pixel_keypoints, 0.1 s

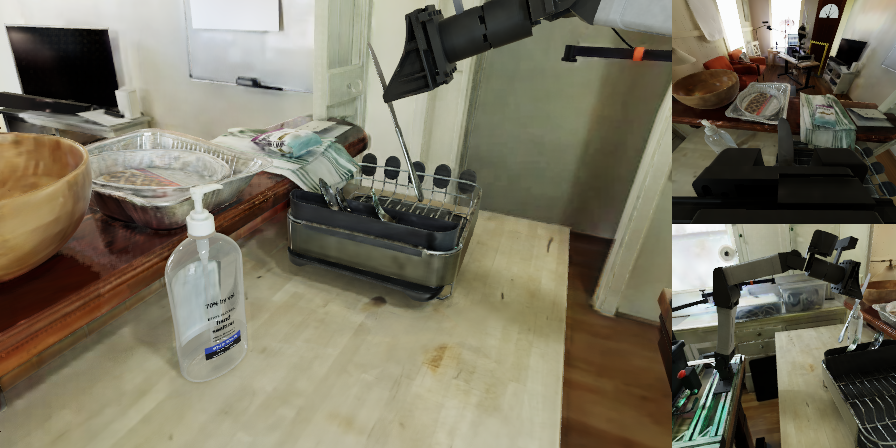R 83 -188 637, -86 16 48, 38 -43 82, 18. Camera 458, 3 -90 -44

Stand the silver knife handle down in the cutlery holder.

R639272503554316515558312493
